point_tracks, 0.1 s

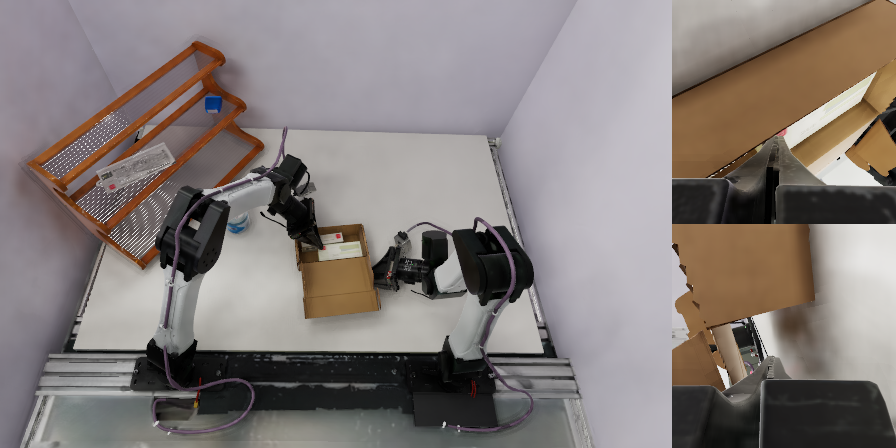R 68 134 1027, -92 -7 37, 26 60 75, 0. L -43 50 1053, 56 50 66, 83 -39 -41, 0. Camera 969, 5 -52 -85
0: (410.1, 282.8, 0.982)
1: (362.1, 275.0, 1.020)
2: (363.8, 279.0, 1.035)
10: (290.0, 219.7, 0.974)
11: (322.6, 241.8, 1.049)
12: (316.3, 244.7, 1.057)

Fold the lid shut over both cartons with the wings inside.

0: (411.5, 283.6, 0.965)
1: (363.2, 274.3, 1.007)
2: (365.0, 278.3, 1.022)
10: (289.9, 220.5, 0.978)
11: (321.0, 242.9, 1.056)
12: (314.6, 245.6, 1.063)
